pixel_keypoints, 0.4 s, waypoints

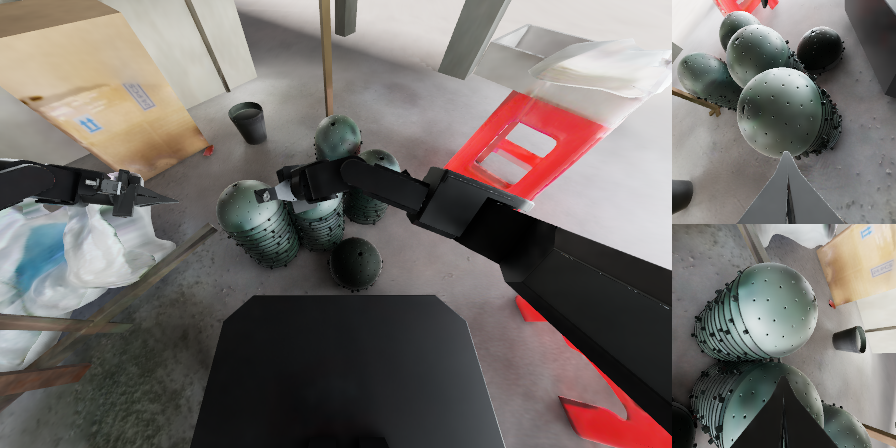R -139 -77 486, -68 3 73, -24 -96 -18, 0. L -414 -58 475, 76 9 64, -6 100 -8, 0. Base. Camera 771, 0 -50 -87

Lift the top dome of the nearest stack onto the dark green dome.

R473443500448461500446450500 B503516477
